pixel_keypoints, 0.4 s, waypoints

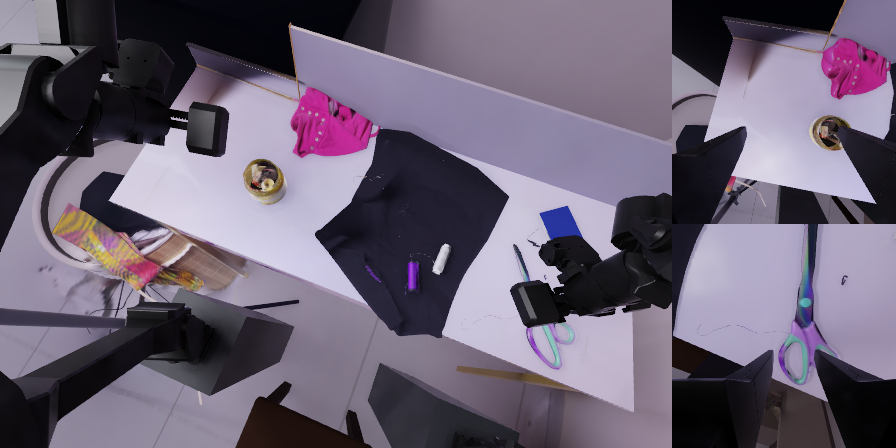R 354 141 551, -3 47 88, 99 -12 10, 37. L -225 -144 495, 9 -19 98, 98 19 -6, 86. Camera 627, 0 -32 -95

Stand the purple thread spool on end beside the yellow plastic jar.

R754563484690617475721617468 L292340500382365501317346500
